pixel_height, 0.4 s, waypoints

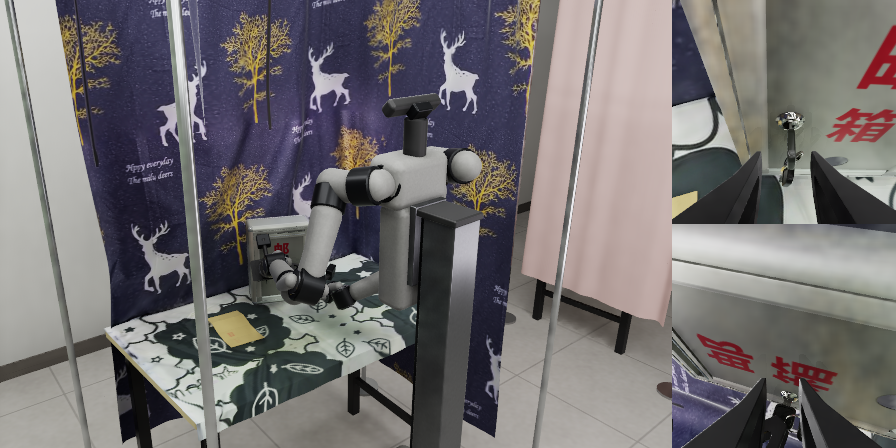R -143 818 1810, -67 -25 70, -7 96 28, 20. L -231 813 1779, -19 47 86, 97 -7 25, 31. Camera 959, 0 34 94, 100 0 0

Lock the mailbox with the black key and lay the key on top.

R293268141500500500499 L266271140499500499497
